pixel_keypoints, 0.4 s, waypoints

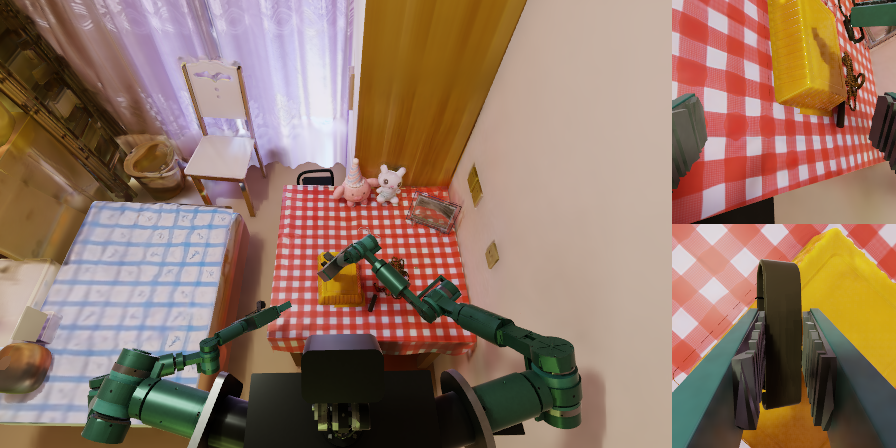R -24 169 1380, -26 24 94, 71 -61 35, 18. L -202 306 1279, 61 -19 77, 68 -36 -63, 79. Camera 1383, 0 -55 -83

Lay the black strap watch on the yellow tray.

R502558502492567504496560500 L419644500454620497436630502
